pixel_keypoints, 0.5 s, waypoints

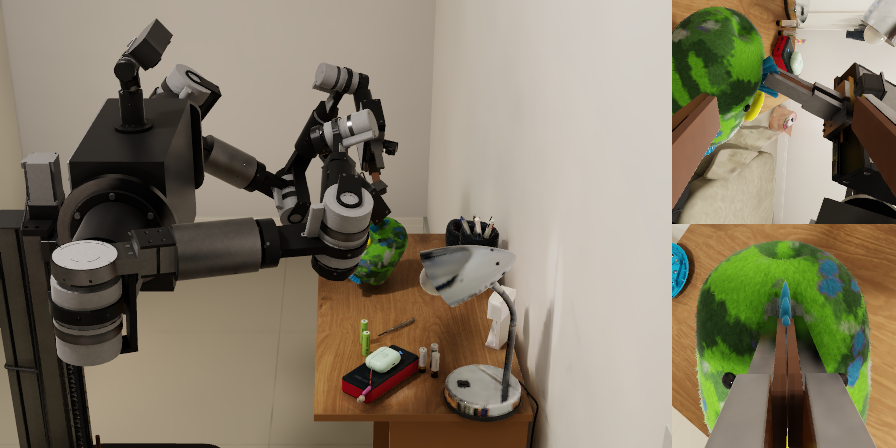R 90 -5 2158, 41 52 75, 53 53 -66, 0. L 92 -107 2241, 12 75 -65, 5 -66 -75, 58. Camera 1083, 0 -90 -43

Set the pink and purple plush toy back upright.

R543455496562507492562514494 L535369500544410501541444499
